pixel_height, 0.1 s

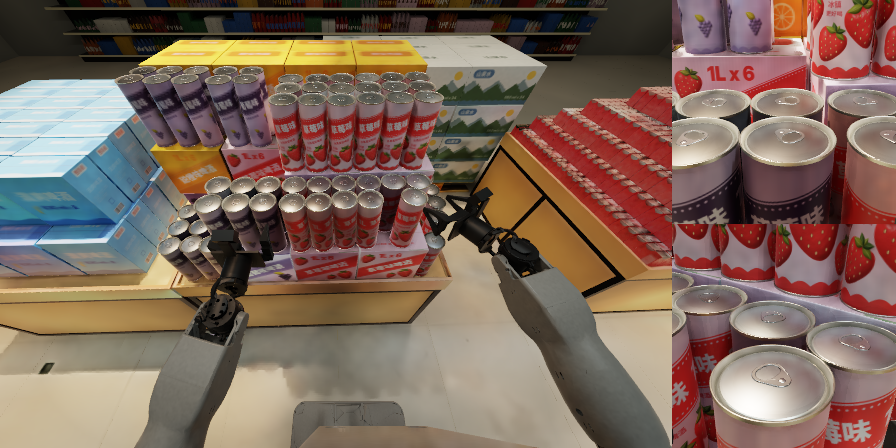R 285 446 435, -52 9 85, 85 0 52, 86. L -220 447 349, -1 0 100, 100 1 1, 89. Base. Camera 697, 0 77 63, 100 0 0

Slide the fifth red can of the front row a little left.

R433207236502503501501 L248230250500500500501 B500500500
